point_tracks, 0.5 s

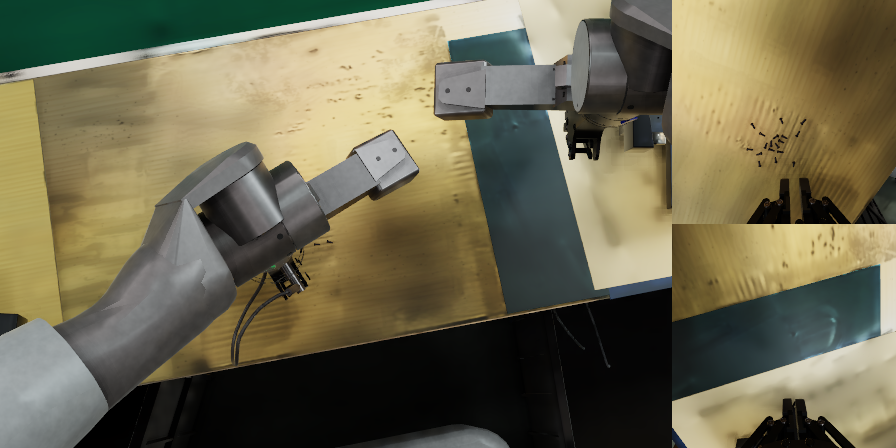R 232 -100 933, 8 6 100, 7 -100 5, 3. L -60 37 953, 0 17 98, 55 82 -15, 9. Camera 968, 0 -18 -98
0: (597.9, 98.3, 0.813)
1: (573.3, 133.0, 0.932)
2: (574.6, 109.9, 0.934)
10: (266.7, 242.6, 0.835)
11: (283.5, 273.4, 0.951)
12: (267.7, 249.2, 0.955)

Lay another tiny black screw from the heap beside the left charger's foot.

0: (623.0, 83.7, 0.815)
1: (597.7, 116.4, 0.934)
2: (597.6, 96.1, 0.934)
10: (282.4, 234.8, 0.840)
11: (297.4, 265.8, 0.956)
12: (281.0, 242.9, 0.960)
